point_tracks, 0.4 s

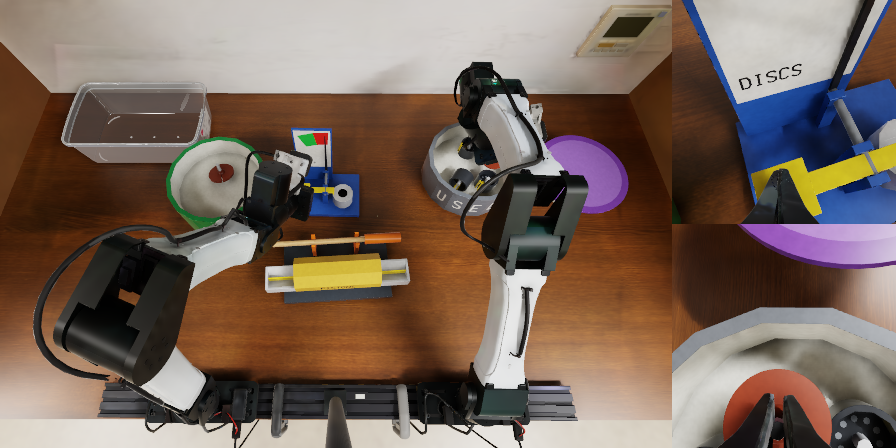R 363 -159 806, 59 22 78, 1 96 -28, 7. L -79 -84 797, 25 -42 87, 95 29 -13, 0. Camera 785, 0 -39 -92
0: (484.7, 130.4, 0.712)
1: (498.1, 147.4, 0.810)
2: (499.8, 158.4, 0.802)
10: (279.1, 206.8, 0.693)
11: (304.6, 187.3, 0.796)
12: (296.1, 184.8, 0.798)

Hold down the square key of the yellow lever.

0: (488.0, 123.2, 0.684)
1: (498.1, 141.6, 0.785)
2: (500.0, 150.0, 0.780)
10: (279.1, 206.6, 0.693)
11: (304.6, 187.2, 0.796)
12: (296.1, 184.6, 0.798)
